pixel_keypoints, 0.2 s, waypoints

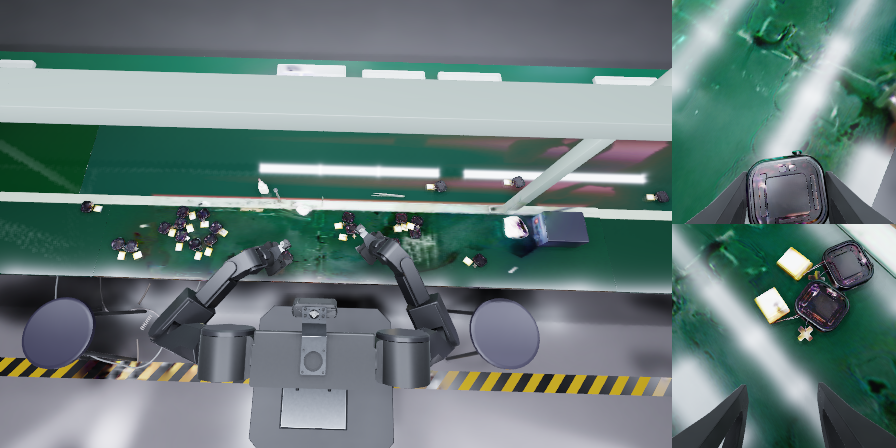R 94 75 1242, -44 -8 89, 66 -70 27, 43. L -177 116 1229, 54 0 84, 47 83 -30, 47. Camera 1261, 1 -33 -95

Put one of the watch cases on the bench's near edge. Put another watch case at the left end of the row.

R547547497523544500538527500 L408552501435554507427536502
